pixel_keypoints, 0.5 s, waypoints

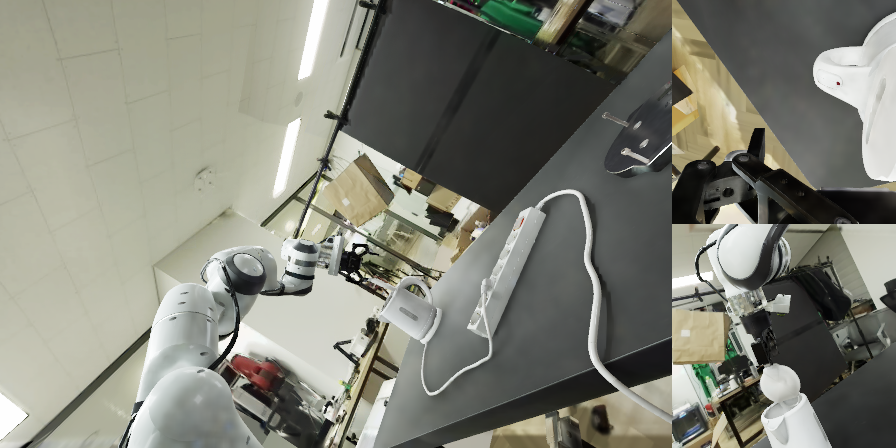R 149 159 1198, 98 20 6, -19 97 -13, 88. Camera 315, -86 -48 13

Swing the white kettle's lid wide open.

R508556501543544500536592498
